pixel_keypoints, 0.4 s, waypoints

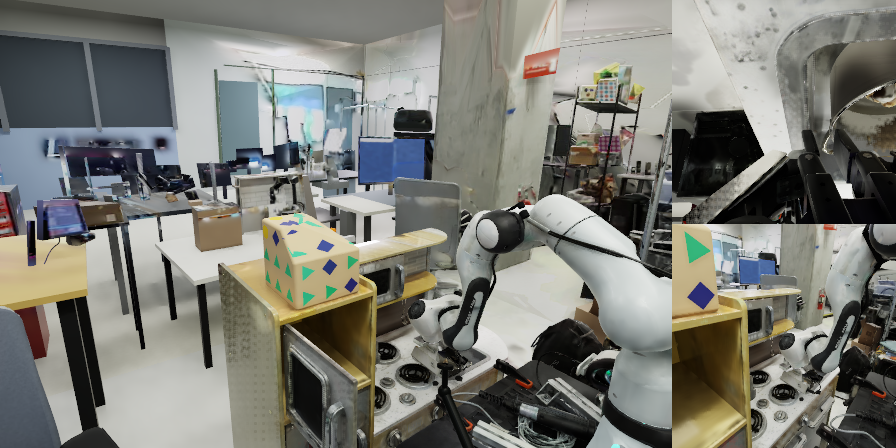R 443 500 1363, 56 68 47, -48 -20 86, 20. Camera 853, 0 -97 -26

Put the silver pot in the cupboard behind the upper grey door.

R610691511628721511618711516
